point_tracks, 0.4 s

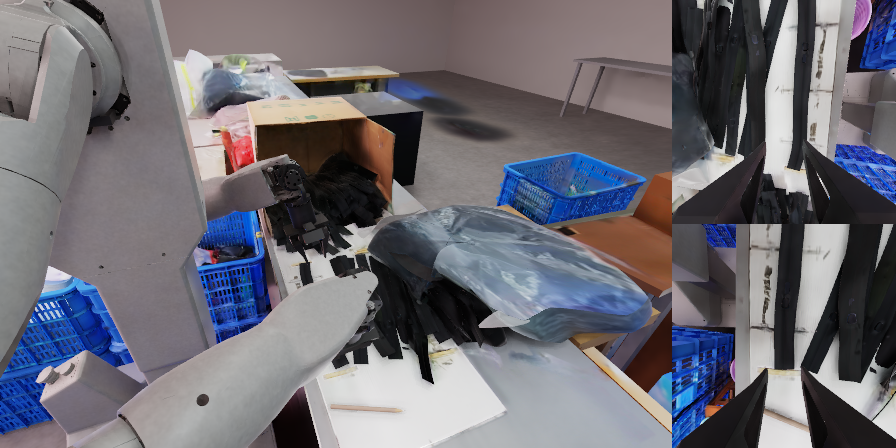R 9 246 681, -11 65 75, 93 -21 31, 38. L -51 80 842, 25 90 35, -93 33 -18, 43. Camera 628, 0 -84 -54
0: (349.1, 321.6, 0.591)
1: (326.8, 352.4, 0.672)
2: (354.0, 343.0, 0.690)
10: (301.5, 211.9, 0.800)
11: (303.2, 261.1, 0.836)
12: (327.4, 252.2, 0.848)

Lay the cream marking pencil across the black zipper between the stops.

0: (348.7, 313.4, 0.579)
1: (325.6, 345.8, 0.661)
2: (354.2, 336.3, 0.679)
10: (295.2, 192.7, 0.808)
11: (303.6, 241.0, 0.849)
12: (326.6, 229.9, 0.856)
